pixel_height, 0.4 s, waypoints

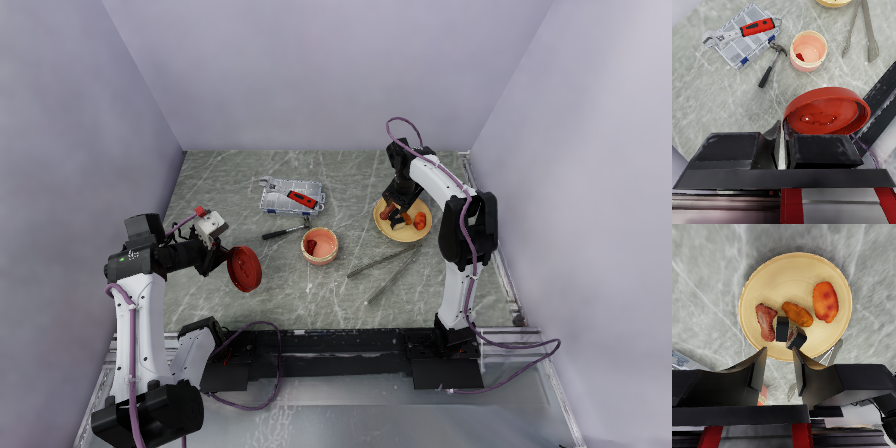R 214 772 538, 19 95 24, 76 1 -65, 41. L -258 667 314, 60 58 55, 68 -1 -73, 4. Camera 857, 2 85 52, 100 -2 0

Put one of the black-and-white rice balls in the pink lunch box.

R400204093500499495501 L228253189500500500496
